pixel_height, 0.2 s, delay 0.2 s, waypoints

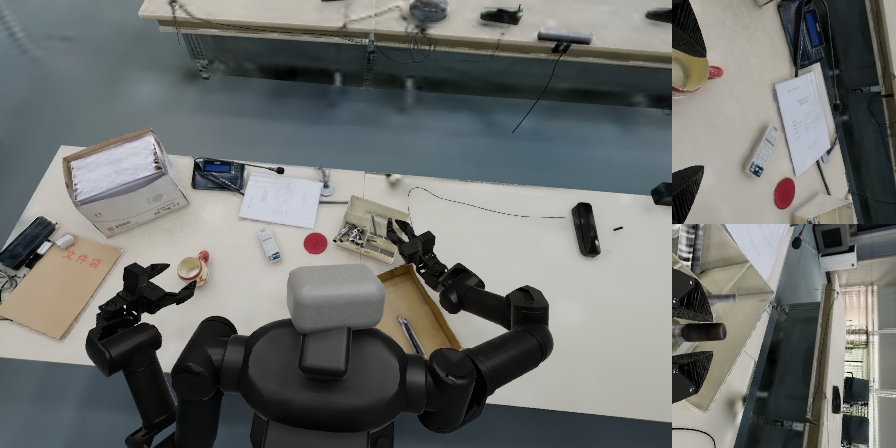R 223 1173 625, -40 30 87, 91 0 42, 26. L -424 1067 402, 37 58 72, 88 4 -48, 92. Camera 1304, 2 88 47, 100 -2 0

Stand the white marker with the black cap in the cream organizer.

R394224135499500500501
